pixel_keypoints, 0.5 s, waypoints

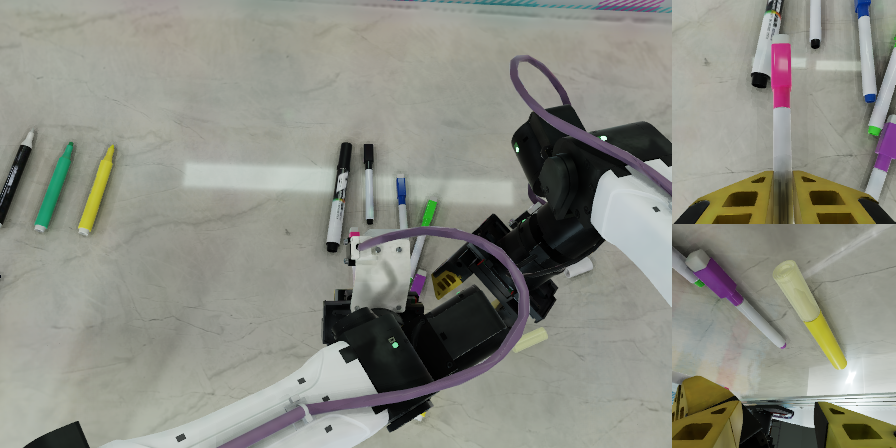R 129 86 683, -52 55 65, 65 75 -11, 36. L 26 81 706, -14 -28 95, 99 0 14, 8. Camera 755, 0 -35 -94

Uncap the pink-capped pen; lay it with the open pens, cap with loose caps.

R602503528500591469541636500 L478859392478731404463718399
